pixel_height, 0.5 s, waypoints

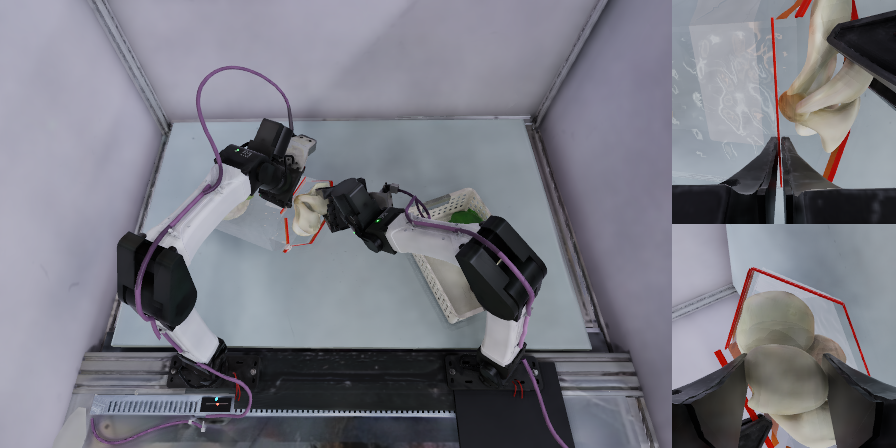R -49 827 546, -32 56 76, 17 83 -54, 53. L -131 789 522, 24 87 43, 87 1 -50, 2. Camera 958, -2 86 50, 100 3 0

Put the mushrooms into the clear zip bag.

R323206123498497498484 L288202166499500501498
